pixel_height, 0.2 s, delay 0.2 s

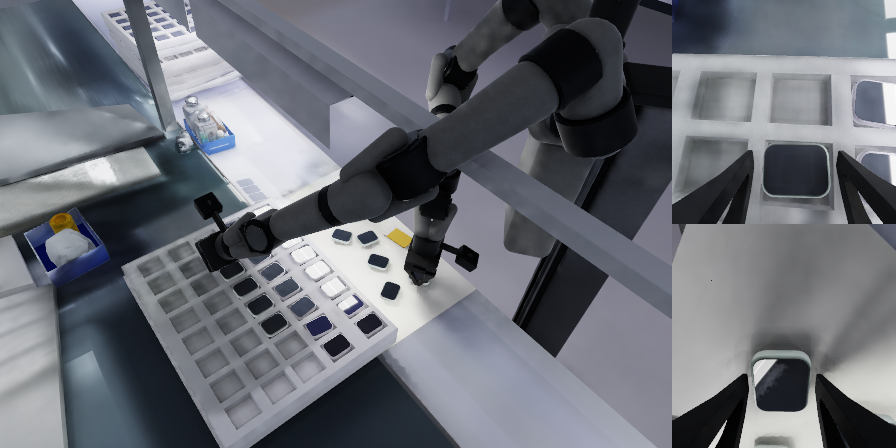R 188 843 673, -1 100 1, -34 0 -94, 45. L -255 762 678, -48 70 53, 76 3 65, 55. Camera 846, 0 71 70, 100 0 0

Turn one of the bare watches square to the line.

R422269023500500500506 L217243100500500500499
